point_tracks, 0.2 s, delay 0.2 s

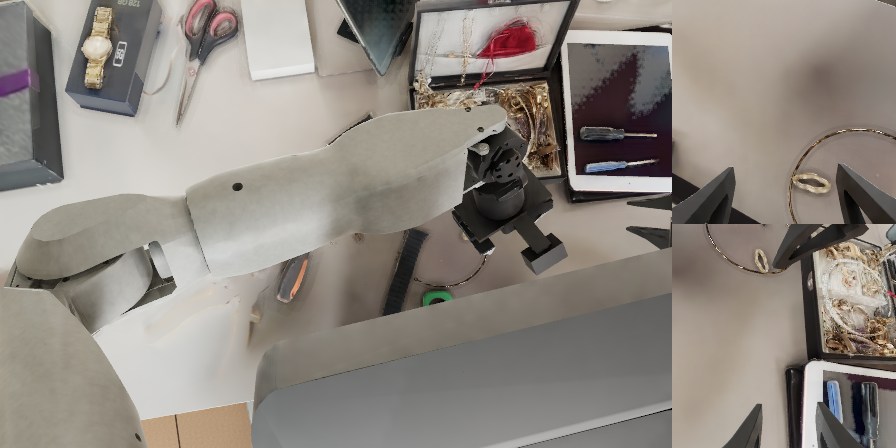R 383 -10 904, -69 -12 71, -3 -98 -19, 31. L 224 11 932, 29 46 84, -85 53 0, 62. Camera 992, 0 -20 -98
0: (741.2, 228.4, 0.818)
1: (636.5, 236.0, 0.908)
2: (638.7, 196.7, 0.899)
10: (497.2, 186.1, 0.832)
11: (480.2, 249.3, 0.933)
12: (533.3, 216.0, 0.932)

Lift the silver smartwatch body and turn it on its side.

0: (740.9, 228.4, 0.818)
1: (636.2, 236.6, 0.909)
2: (638.5, 196.2, 0.899)
10: (478.1, 214.7, 0.827)
11: (447.0, 272.9, 0.928)
12: (507.4, 253.5, 0.929)
